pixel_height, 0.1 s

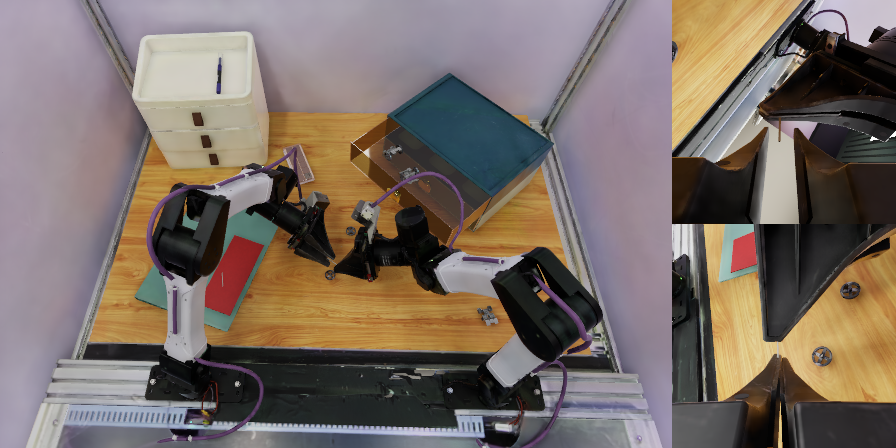R -1 859 397, -94 30 13, 26 42 87, 0. L -25 847 416, 83 39 -40, 51 -83 23, 19. Camera 957, -1 86 51, 100 1 0

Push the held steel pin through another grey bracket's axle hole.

R340267098500500500499 L329256110500500500493
